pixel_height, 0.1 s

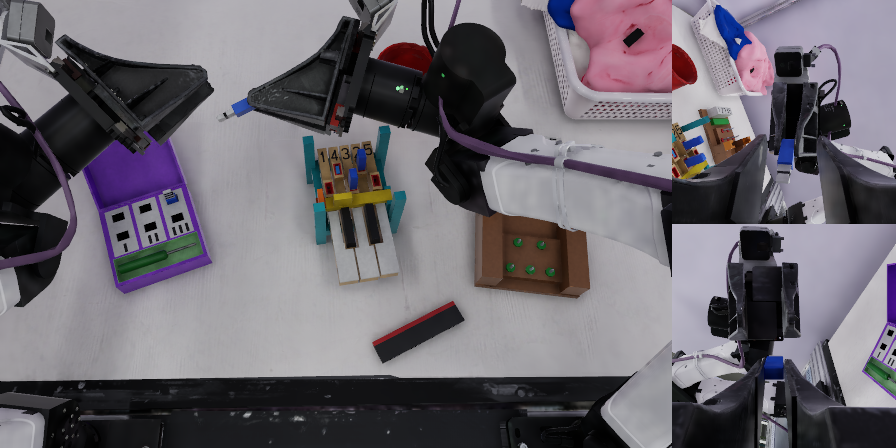R -67 425 322, -96 -13 23, -3 93 37, 13. L -134 410 327, 71 -15 69, 13 -93 -34, 38. Camera 699, 1 92 40, 100 -1 0

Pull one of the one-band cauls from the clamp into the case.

R272069292494513515487 L191080290500498498501
